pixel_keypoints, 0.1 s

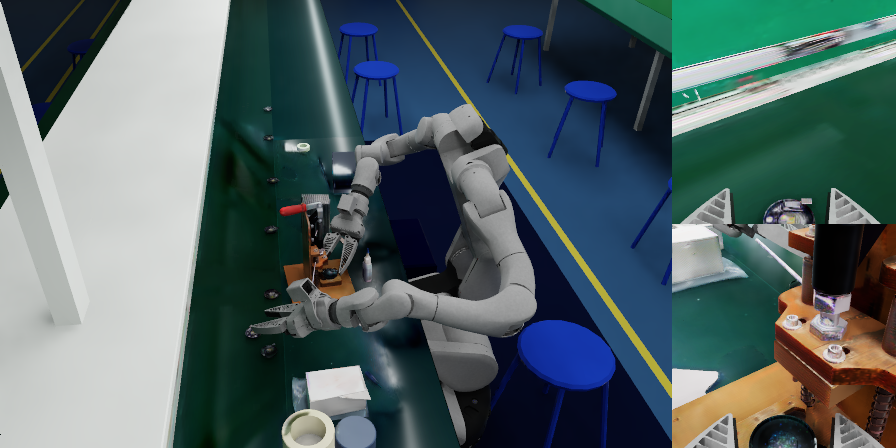R -14 125 1805, -35 86 -37, -92 -23 33, 55. L -188 250 1601, -78 18 60, 46 -49 74, 55. Camera 1184, 0 -83 -56

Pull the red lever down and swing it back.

R509512501509570500483559502 L462638500437630502419658498
